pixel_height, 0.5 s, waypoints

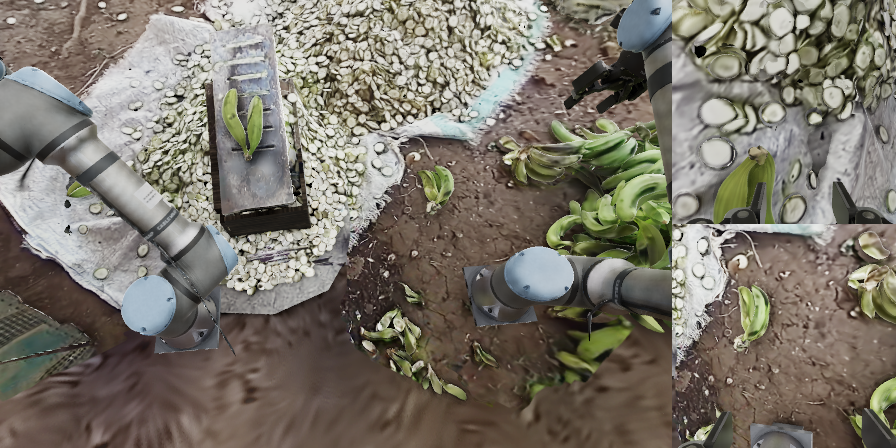R 523 594 522, -26 97 -3, 96 26 8, 87. L -799 882 630, 41 85 -35, 36 -50 -79, 48. Camera 1032, -1 92 39, 100 1 0

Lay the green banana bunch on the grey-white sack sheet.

R582109437500500500501 L105131251509482505501
